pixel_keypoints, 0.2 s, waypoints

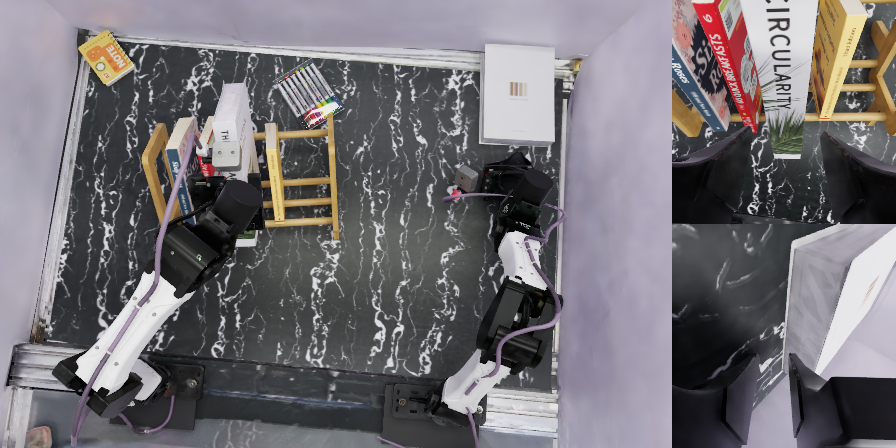R 398 -141 1236, -2 -70 71, -2 -71 -70, 25. L -180 -41 983, -2 -54 84, 100 -2 1, 61. Camera 1231, 0 -13 -99

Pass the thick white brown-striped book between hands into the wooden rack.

R691459500675416498679396502 L390521493422459491374463491
